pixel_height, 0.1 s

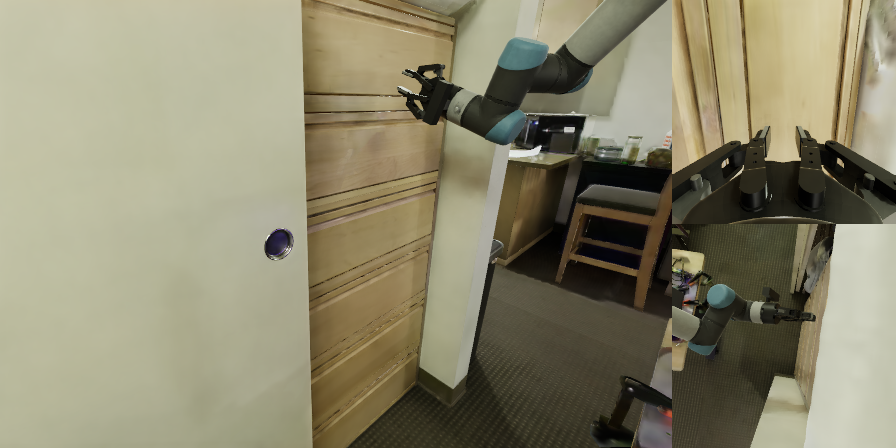R 182 -47 908, -64 -34 69, 23 -94 -26, 31. Camera 734, 0 35 94, 100 -1 0

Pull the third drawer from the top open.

R405133656500500500499
